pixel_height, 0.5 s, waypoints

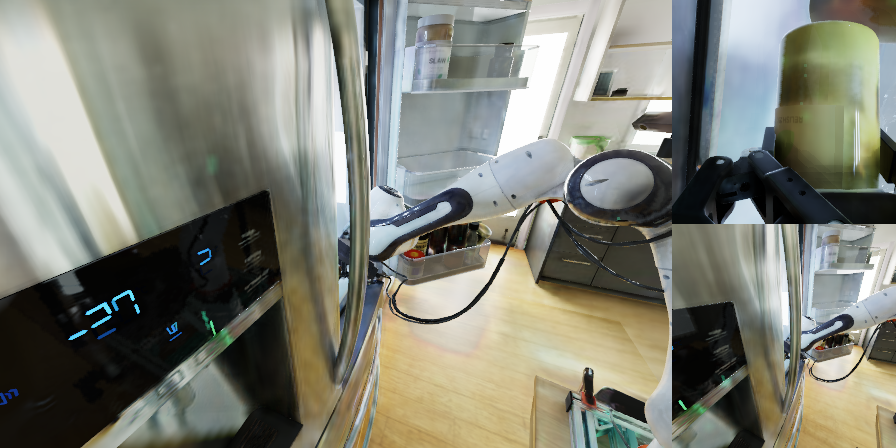R -40 516 707, -50 85 14, -82 -53 22, 68. Camera 607, -1 43 90, 100 3 0

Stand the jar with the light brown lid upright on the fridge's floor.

R328273097536460499459
